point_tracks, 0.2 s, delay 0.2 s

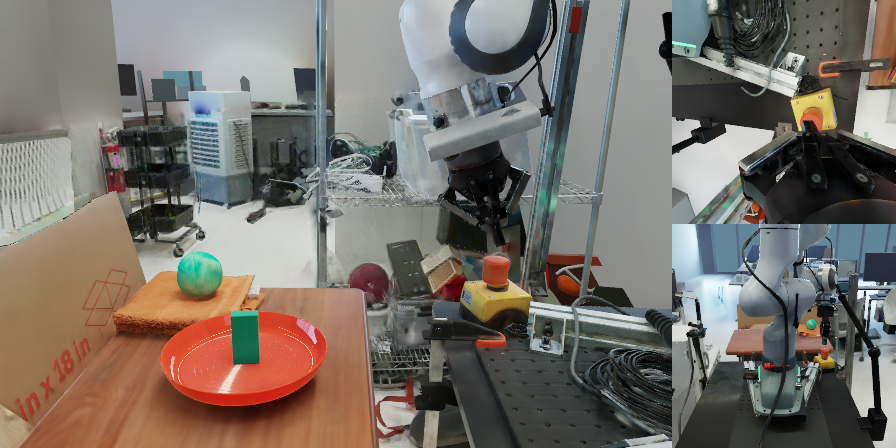R 228 18 746, 34 92 20, -94 30 17, 2. Camera 348, 0 -96 -28
0: (473.3, 156.2, 0.722)
1: (505.3, 234.3, 0.744)
2: (489.6, 239.1, 0.748)

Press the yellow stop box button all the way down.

0: (471.6, 173.3, 0.731)
1: (501.8, 249.2, 0.757)
2: (488.0, 253.4, 0.761)
